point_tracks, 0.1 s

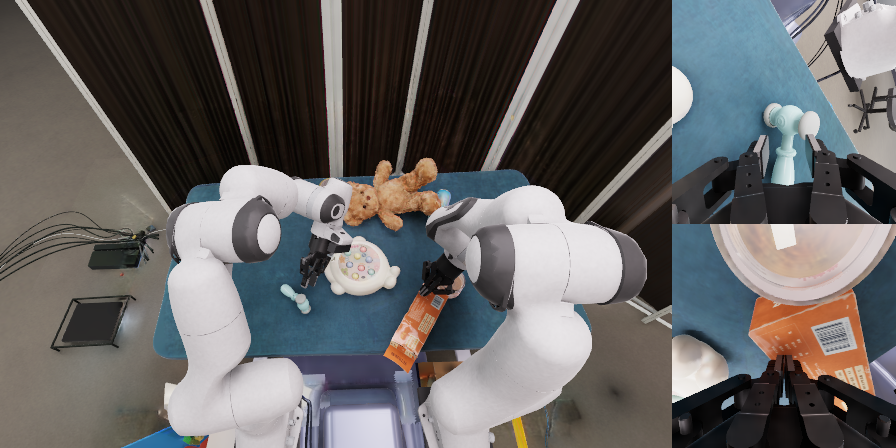R 279 208 1096, -44 70 56, 49 71 -50, 3. L -85 181 1112, -31 93 17, -53 -2 -85, 34. Camera 1102, -3 -56 -83
0: (449.1, 266.3, 1.029)
1: (423.1, 287.8, 1.102)
2: (427.6, 293.6, 1.091)
10: (320.7, 246.1, 1.091)
11: (304.1, 282.2, 1.089)
12: (314.1, 280.1, 1.135)

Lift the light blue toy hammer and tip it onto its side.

0: (449.0, 266.3, 1.029)
1: (423.1, 287.8, 1.102)
2: (427.6, 293.6, 1.091)
10: (319.7, 245.9, 1.107)
11: (299.8, 279.7, 1.104)
12: (310.7, 279.5, 1.147)
